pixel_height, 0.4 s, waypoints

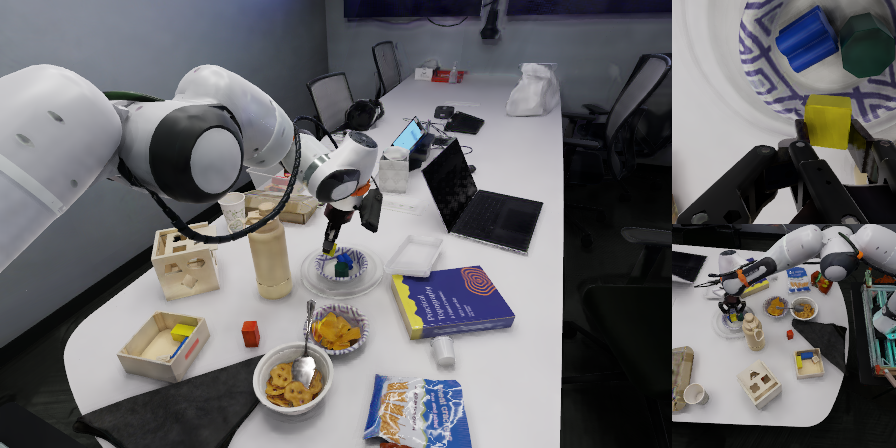R -45 583 829, -27 94 21, -21 15 -96, 33. Camera 677, -2 53 85, 100 4 0

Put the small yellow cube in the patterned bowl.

R328245091502498501467
